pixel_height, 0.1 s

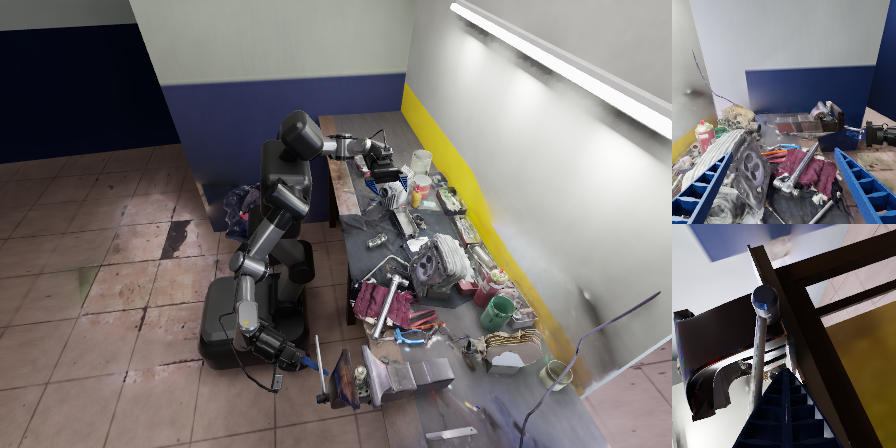R -34 1030 413, 90 20 -39, -6 94 34, 0. L 202 748 942, 17 0 -99, -99 1 -17, 100. Camera 1060, 0 70 72, 100 0 0

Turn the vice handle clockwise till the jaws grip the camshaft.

R324371041500500499500 L392191312500500500501
